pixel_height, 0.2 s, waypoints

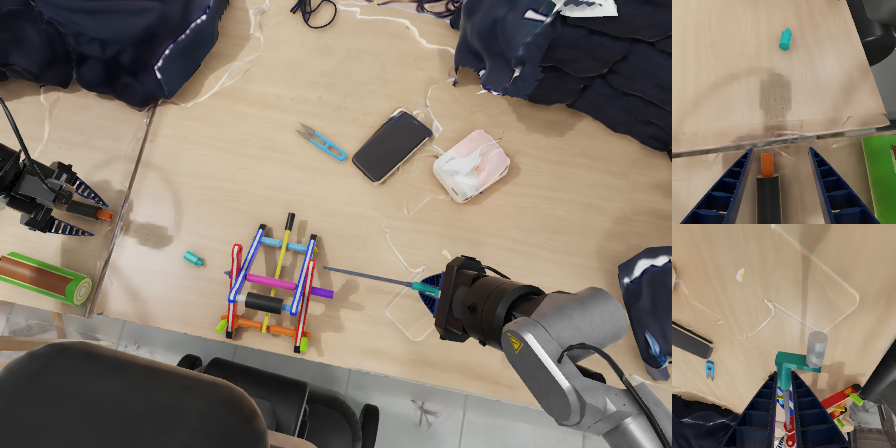R 144 780 70, -33 90 26, -21 20 -96, 13. L -445 856 206, 59 77 -25, -31 -7 -95, 54. Camera 911, 0 98 22, 100 0 0

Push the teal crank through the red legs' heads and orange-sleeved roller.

R425288131500500500487 L069204062508494503501
